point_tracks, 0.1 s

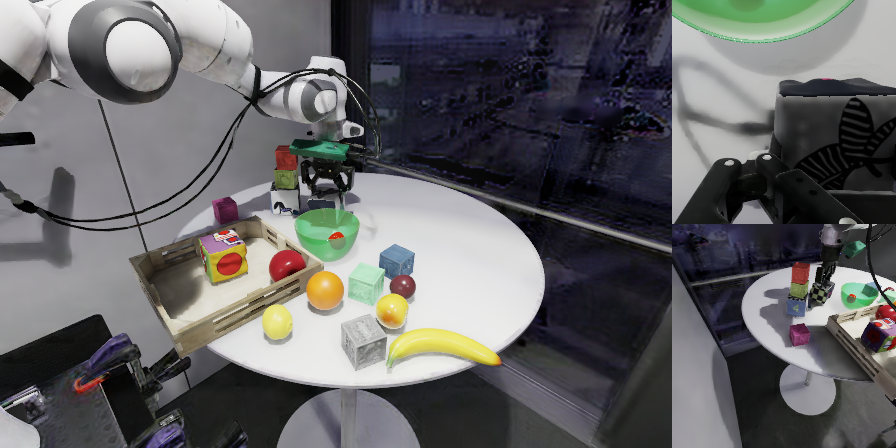R -24 -67 931, -2 88 48, -95 -17 28, 72. Camera 459, -1 -88 -48
0: (327.5, 156.4, 0.873)
1: (343.5, 202.0, 0.918)
2: (311.5, 196.8, 0.944)

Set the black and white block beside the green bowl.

0: (329.0, 158.4, 0.876)
1: (338.9, 202.4, 0.926)
2: (320.8, 200.0, 0.940)
